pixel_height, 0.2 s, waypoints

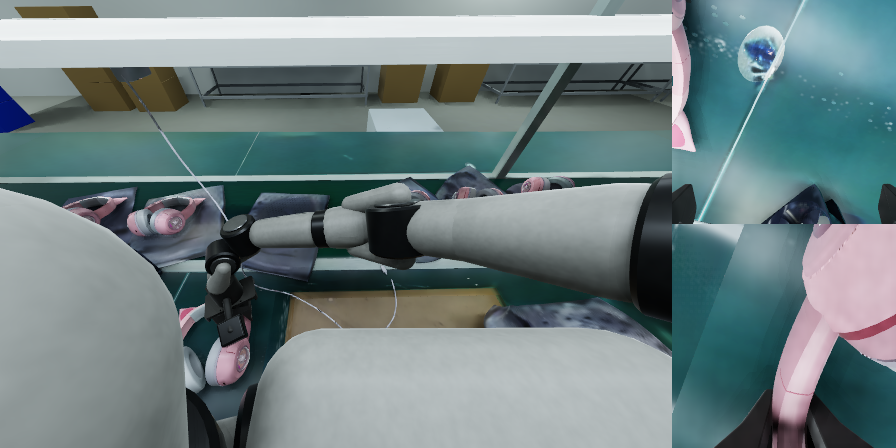R -216 520 188, 14 98 -17, -89 5 -46, 13. L -423 362 108, -12 99 -7, -87 -14 -47, 78. Base. Camera 552, 0 72 69, 100 0 0

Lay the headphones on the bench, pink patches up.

R246318032500500501487 L071333190499500499502 B500499500
